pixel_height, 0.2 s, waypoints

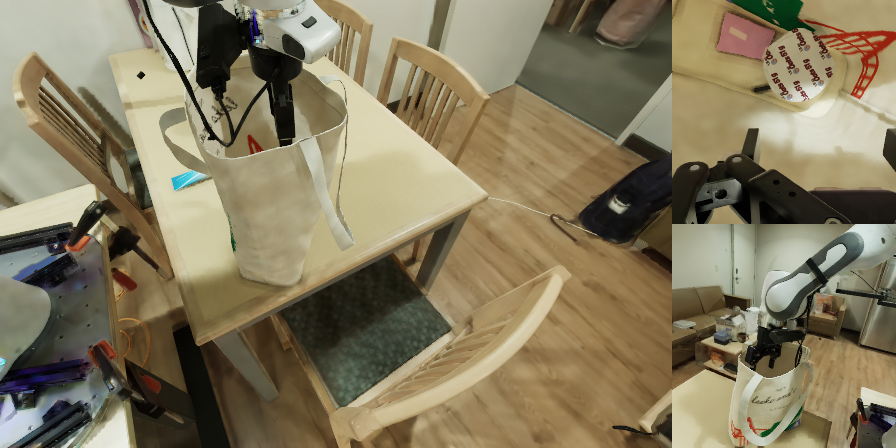R -92 341 489, -7 98 16, -21 -17 96, 88. Camera 605, 0 78 62, 100 -1 0

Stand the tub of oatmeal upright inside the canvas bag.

R273085344499477499500
